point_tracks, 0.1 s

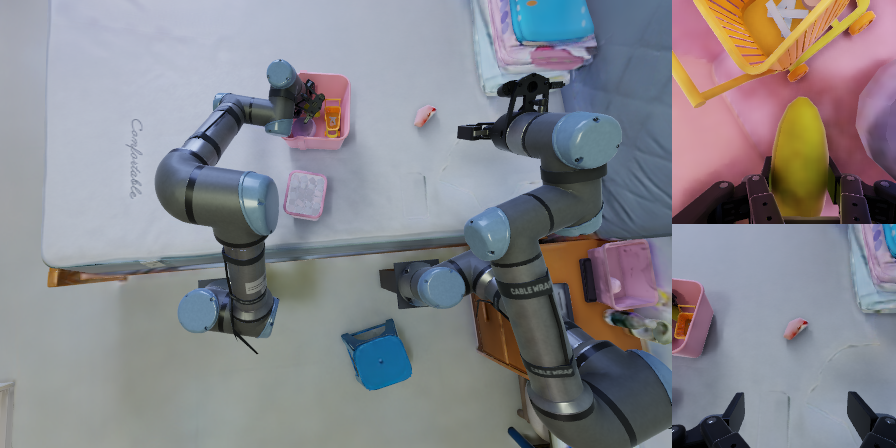R 338 -225 719, -6 -35 93, 100 -8 3, 88. L -109 -436 1133, 13 -10 99, -56 82 15, 47. Camera 1091, 4 -14 -99
0: (510.3, 131.6, 0.607)
1: (457.5, 129.8, 0.718)
2: (502.5, 126.4, 0.721)
10: (298.3, 95.9, 1.015)
11: (301.6, 114.1, 1.139)
12: (311.4, 98.1, 1.128)

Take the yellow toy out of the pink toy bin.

10: (297.5, 90.2, 0.982)
11: (304.0, 104.7, 1.102)
12: (308.0, 98.1, 1.098)
